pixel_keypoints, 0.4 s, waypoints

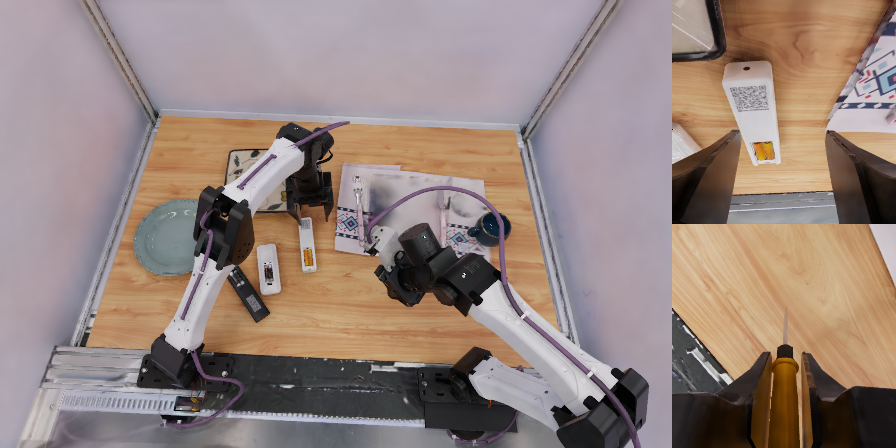R 123 137 828, -44 13 89, 60 -69 40, 17. L -58 -19 1002, 7 51 86, 99 -11 -1, 62. Camera 937, 1 -47 -88

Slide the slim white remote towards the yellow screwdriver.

R595599499556603505562592496 L467447507484483512456488505
